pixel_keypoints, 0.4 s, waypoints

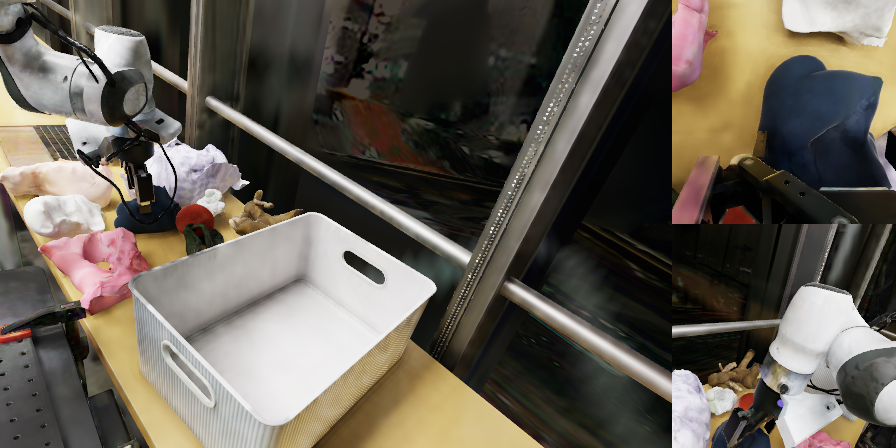R -423 -52 874, -20 77 61, -55 -60 58, 86. Camera 538, 22 -85 -48

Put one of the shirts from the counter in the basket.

R303397519317490520304446523
